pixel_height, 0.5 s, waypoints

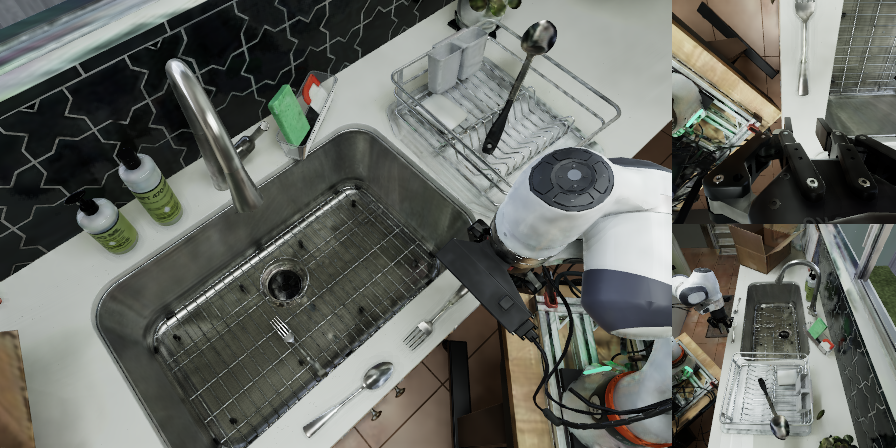R 262 678 275, 11 99 12, -61 -3 79, 34. Camera 1043, 0 88 47, 100 1 0

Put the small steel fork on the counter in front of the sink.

R494271369498498498499
